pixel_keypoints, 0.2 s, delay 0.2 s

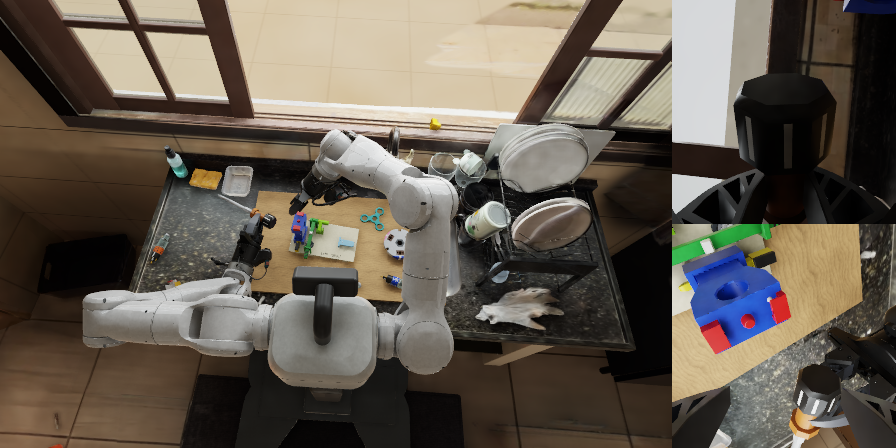R -125 -55 1155, -54 56 63, -36 52 -78, 62. L -241 -21 1195, 24 -89 39, 9 42 90, 23. Camera 1209, 1 -47 -88

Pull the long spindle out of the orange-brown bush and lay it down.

R477438502462465503448485496 L416543505428491491426488509
